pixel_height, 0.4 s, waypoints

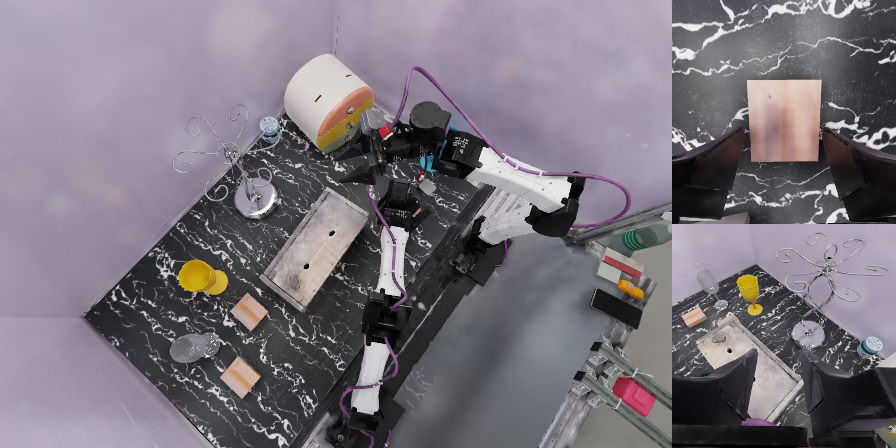R 22 670 325, -98 15 -16, -16 0 99, 49. L 228 1029 344, 47 77 44, 68 0 -73, 88. Camera 1056, 1 96 28, 100 -1 0

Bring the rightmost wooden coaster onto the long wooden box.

R342167386500500500501 L402212023500500500501
